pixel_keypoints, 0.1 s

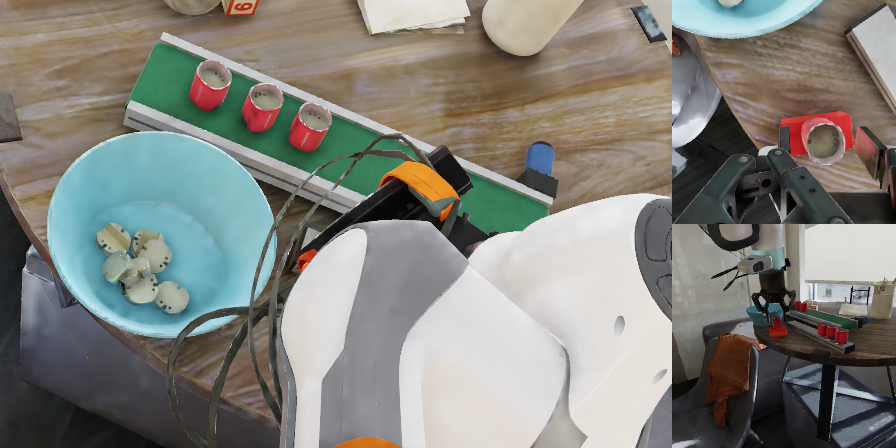R 12 98 721, -45 21 86, 72 -48 50, 54. Camera 711, 31 -43 -85

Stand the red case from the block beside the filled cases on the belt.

R598659500482722502545649499
